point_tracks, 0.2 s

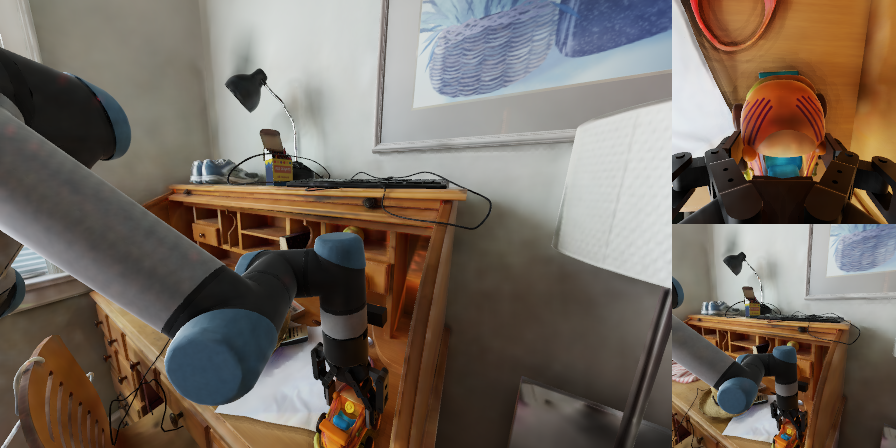R 23 317 373, 6 99 15, 85 3 -53, 67. Camera 436, 1 -98 -19
0: (345.7, 343.8, 0.355)
1: (328.7, 394.9, 0.396)
2: (372.9, 419.1, 0.349)

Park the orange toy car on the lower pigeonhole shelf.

0: (345.3, 344.5, 0.358)
1: (333.1, 396.4, 0.396)
2: (366.4, 418.7, 0.353)
